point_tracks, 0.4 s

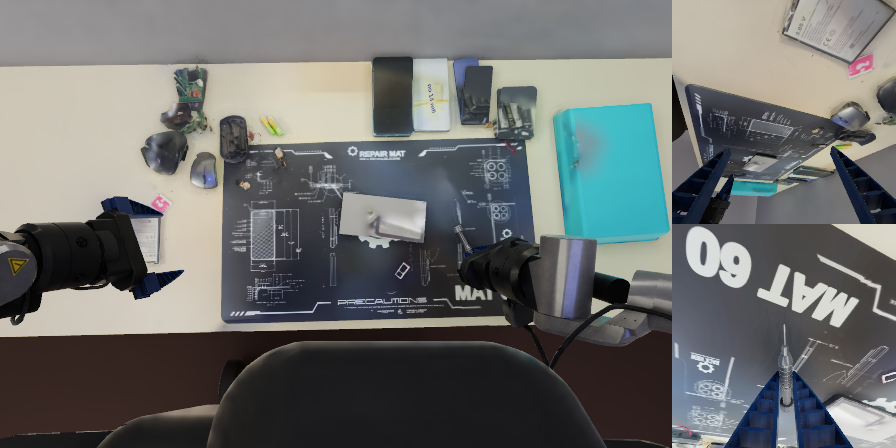R 250 52 876, -12 -8 99, -91 41 -8, 11. L -279 32 785, 42 -2 91, -39 -91 16, 98. Camera 898, 0 -17 -98
0: (502.2, 262.8, 0.757)
1: (479.2, 248.9, 0.877)
2: (464.1, 256.0, 0.875)
10: (104.2, 248.4, 0.676)
11: (155.0, 211.2, 0.794)
12: (179.1, 276.5, 0.775)

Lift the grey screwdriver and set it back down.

0: (466.8, 220.9, 0.727)
1: (452.9, 235.0, 0.845)
2: (441.7, 234.1, 0.845)
10: (104.4, 248.5, 0.676)
11: (155.1, 211.1, 0.794)
12: (179.3, 276.7, 0.775)
